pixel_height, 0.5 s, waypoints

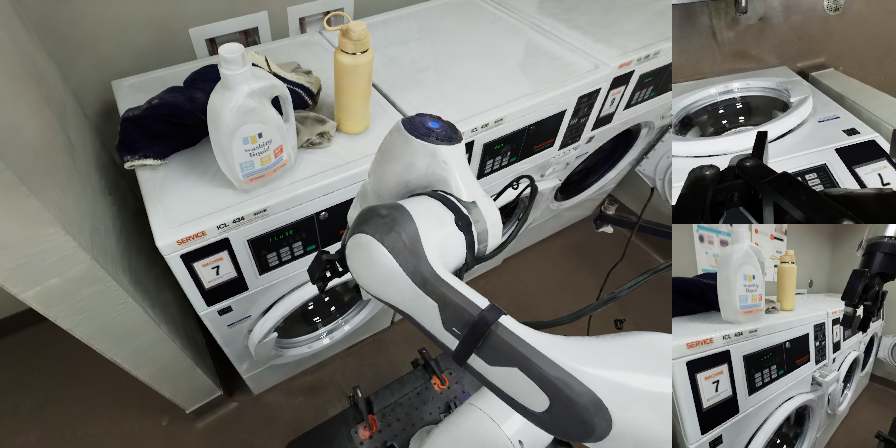R 12 594 318, -27 96 -4, -89 -26 -36, 88. Camera 641, 0 80 60, 100 0 0

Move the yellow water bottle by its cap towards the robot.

R350260082505527505500
